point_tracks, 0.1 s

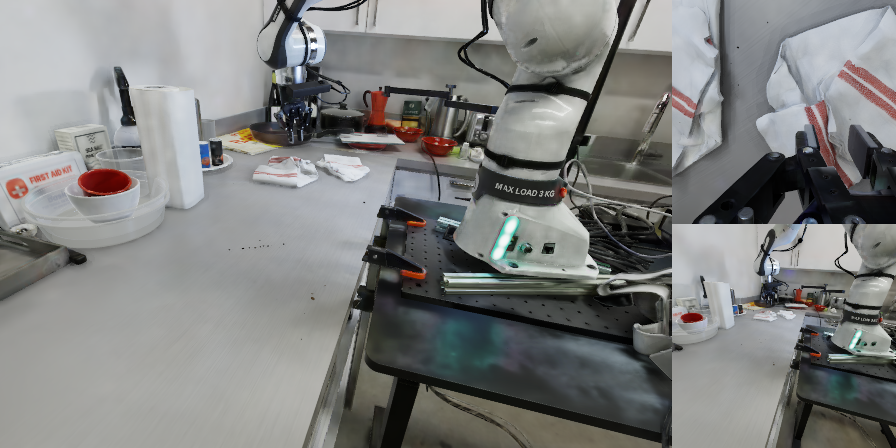R -130 -278 1055, 3 86 52, -78 34 -53, 30. Camera 373, 7 -89 -45
0: (292.3, 99.1, 0.993)
1: (302.2, 136.7, 1.068)
2: (289.3, 139.7, 1.042)

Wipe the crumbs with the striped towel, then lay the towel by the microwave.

0: (291.2, 99.3, 0.997)
1: (300.7, 136.7, 1.073)
2: (287.8, 139.7, 1.046)
